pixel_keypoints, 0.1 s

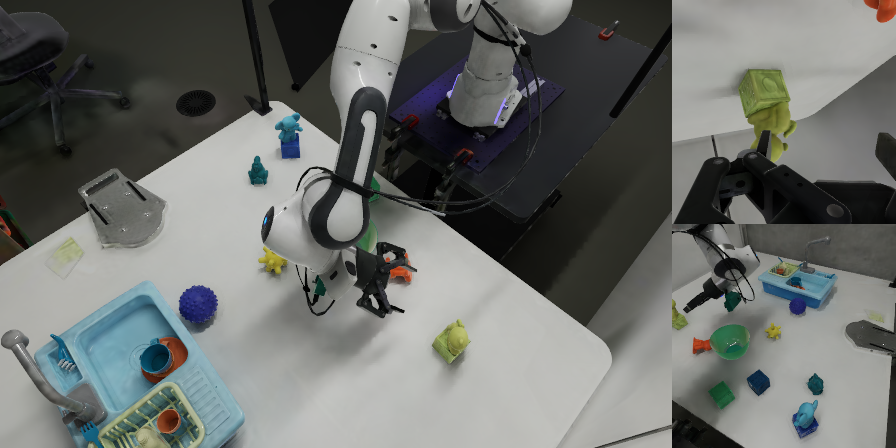R 154 143 934, 81 41 41, 34 -91 24, 88. Camera 989, 0 -56 -83

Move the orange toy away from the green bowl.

R530529518559598528574532535
